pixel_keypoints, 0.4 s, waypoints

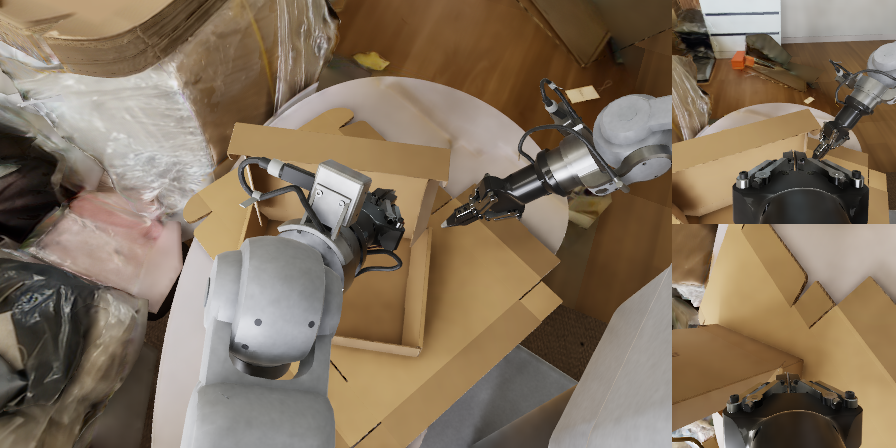R 176 0 884, -71 40 58, 71 35 62, 1. L 67 -37 671, 40 -32 86, 87 43 -24, 1. Camera 850, 0 -48 -88

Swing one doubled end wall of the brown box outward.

R691458459619503476635506488 L454538535505504537477487541
